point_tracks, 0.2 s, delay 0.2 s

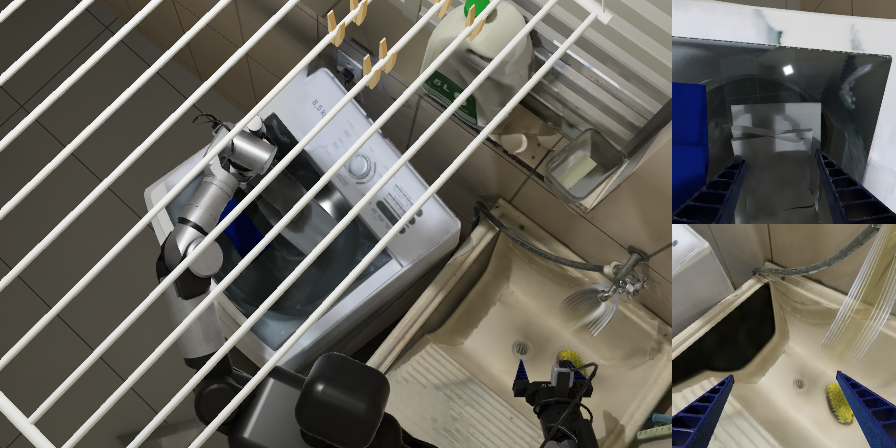R 469 312 1875, -2 -63 78, 100 1 3, 103. L -192 -138 2026, -3 4 100, 72 -70 5, 67. Camera 2201, 0 -24 -97
0: (557.0, 406.0, 1.782)
1: (517.8, 363.1, 1.873)
2: (572.3, 363.3, 1.877)
10: (253.2, 161.3, 1.906)
11: (269.7, 154.7, 2.028)
12: (243.7, 179.7, 2.024)

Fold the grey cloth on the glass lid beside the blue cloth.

10: (252.7, 161.6, 1.915)
11: (263.3, 161.5, 2.036)
12: (249.7, 174.7, 2.034)
